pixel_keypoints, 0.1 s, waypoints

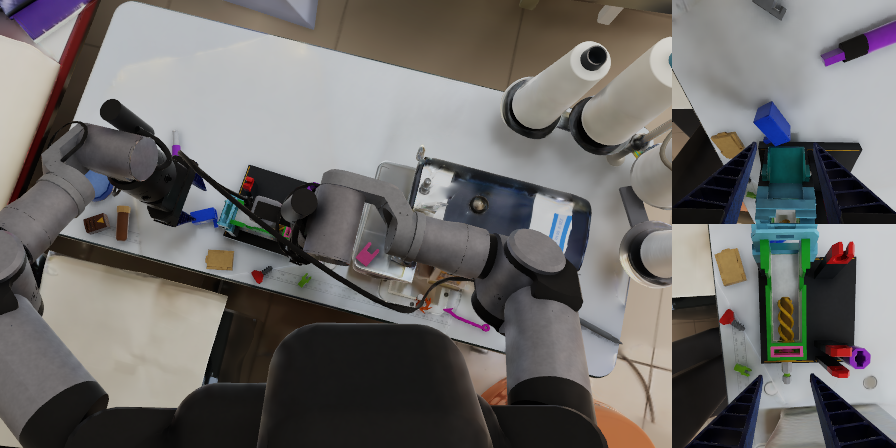R -62 15 1058, -29 8 95, 30 -94 17, 49. L -270 -41 1121, 19 23 96, 30 -94 16, 59. Camera 1159, 0 -18 -98

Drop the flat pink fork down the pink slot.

R485508499461544498475486499 L333441498367446497356489499
